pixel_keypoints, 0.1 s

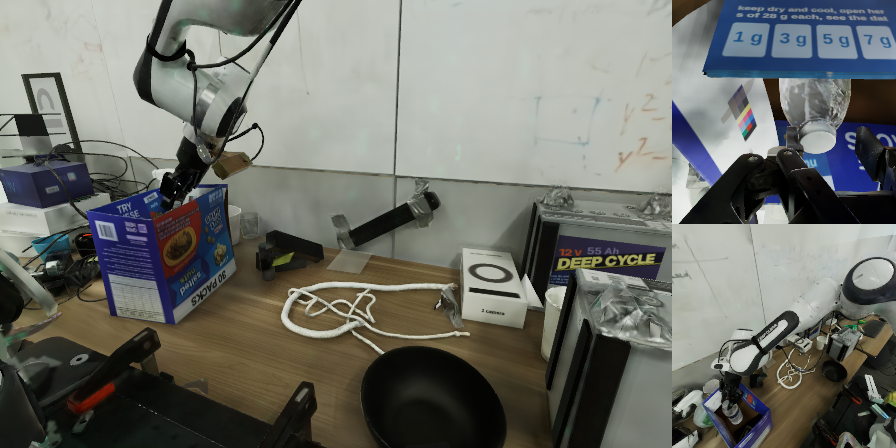R -383 -51 780, -54 76 35, -14 33 -93, 43. Camera 416, -3 -94 -34

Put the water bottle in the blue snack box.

R358402499346460503328471494
